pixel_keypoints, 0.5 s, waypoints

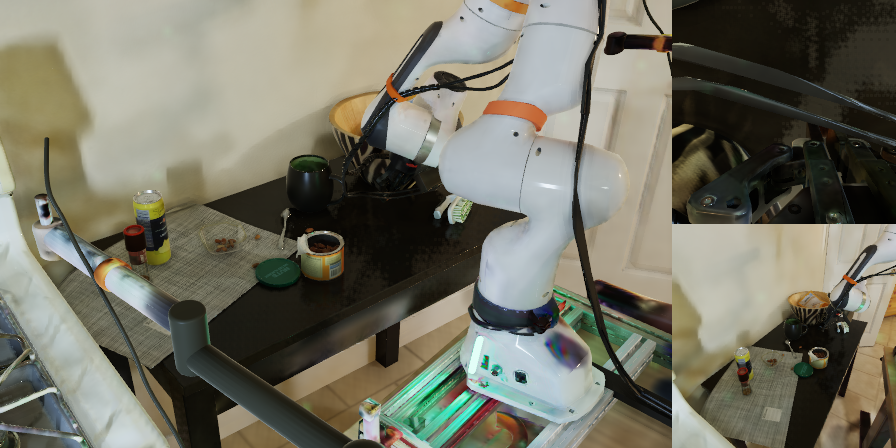R 110 -65 1655, -30 59 75, -75 35 -57, 11. Camera 845, 0 -86 -52

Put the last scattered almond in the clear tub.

R537389453524449450517455453
